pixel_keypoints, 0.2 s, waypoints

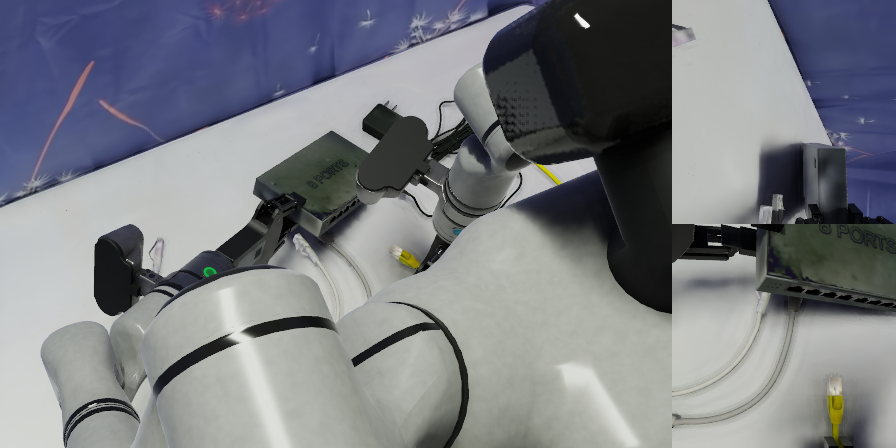R 115 60 989, -9 45 89, 60 -69 41, 4. L -52 -12 959, 49 -45 75, 25 -75 -61, 26. Camera 896, 0 -51 -86

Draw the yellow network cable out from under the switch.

R619508497588595493607557501 L394559500458470505452499495
